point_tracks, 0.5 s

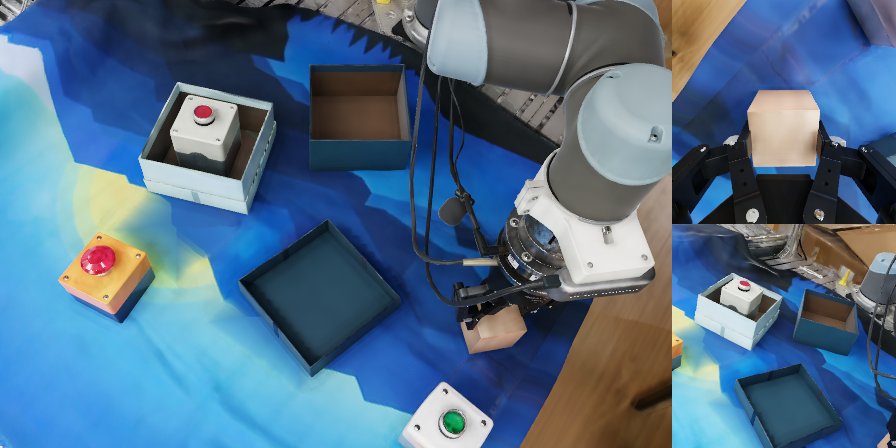R 197 115 748, -5 50 86, -98 13 -13, 60. Camera 743, 5 -50 -86
0: (525.3, 275.1, 0.644)
1: (524.5, 311.9, 0.753)
2: (463.5, 321.4, 0.742)

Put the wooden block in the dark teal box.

0: (537.4, 258.6, 0.611)
1: (518.9, 301.9, 0.718)
2: (487.2, 306.8, 0.712)
